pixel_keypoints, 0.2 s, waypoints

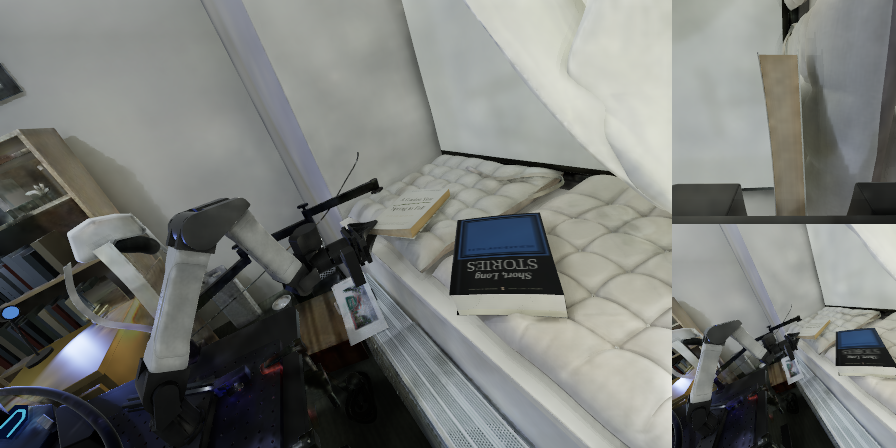R 100 6 779, 90 -41 13, 33 85 41, 19. Camera 457, -39 -82 -42

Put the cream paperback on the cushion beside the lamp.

R495526491535491495537501485
